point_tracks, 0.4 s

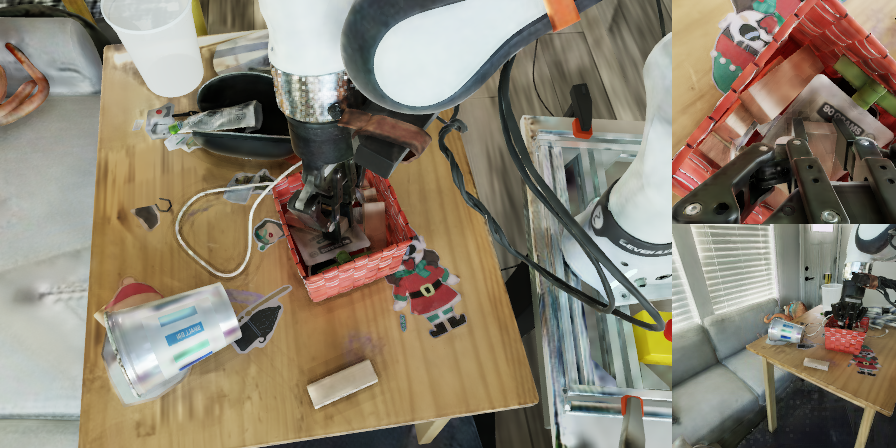R 2 1 632, 8 71 70, -49 64 -59, 25. Camera 625, 0 -45 -89
0: (328.4, 139.5, 0.549)
1: (347.3, 212.4, 0.646)
2: (328.2, 237.3, 0.619)

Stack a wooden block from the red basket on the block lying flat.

0: (330.5, 139.8, 0.548)
1: (343.3, 219.1, 0.638)
2: (334.9, 230.1, 0.626)
